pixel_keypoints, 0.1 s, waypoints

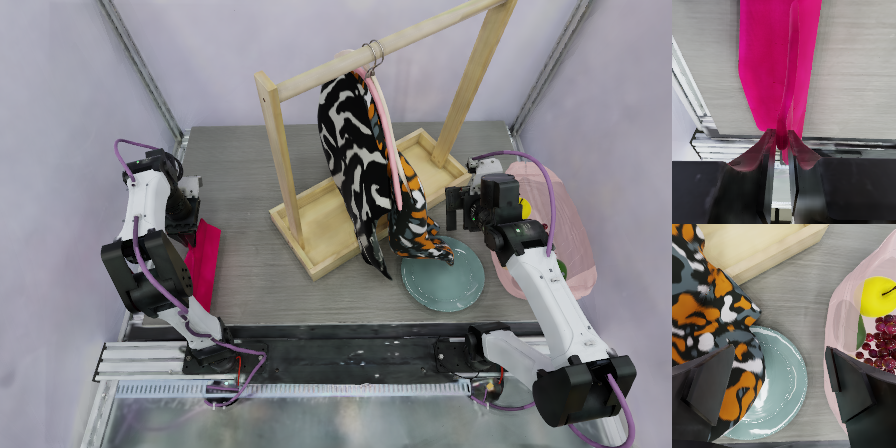R 318 -29 874, 5 -36 93, 99 -11 -9, 86. L -368 41 932, 0 45 89, 100 -3 1, 9. Camera 947, -2 -50 -87

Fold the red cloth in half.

R649510500 L322501546346533539338532540
